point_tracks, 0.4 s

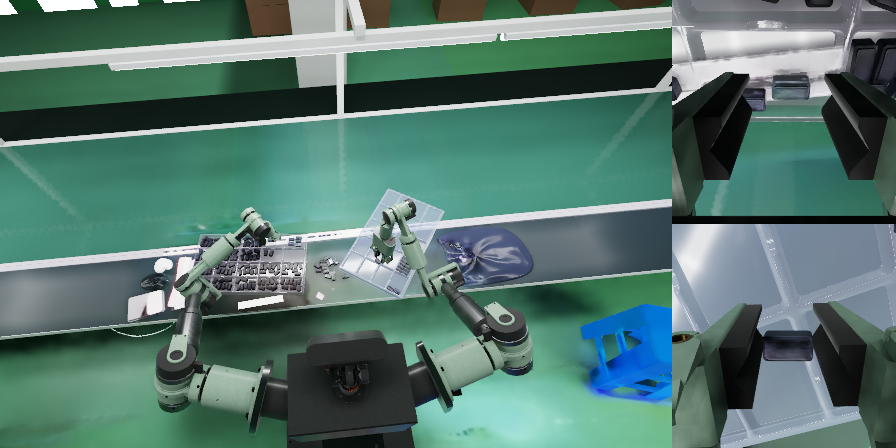R 187 141 1461, 3 49 87, 66 64 -39, 25. L -297 66 1535, 3 30 95, -100 0 4, 37. Camera 1361, -3 -56 -83
0: (383.1, 244.9, 1.357)
1: (376.7, 253.9, 1.470)
2: (384.4, 261.2, 1.452)
10: (262.2, 231.4, 1.421)
11: (262.3, 239.0, 1.536)
12: (275.0, 239.0, 1.534)

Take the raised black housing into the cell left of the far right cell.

0: (381.0, 242.4, 1.360)
1: (375.3, 252.0, 1.473)
2: (382.0, 258.5, 1.457)
10: (262.7, 231.7, 1.422)
11: (262.5, 239.3, 1.538)
12: (275.7, 239.3, 1.535)
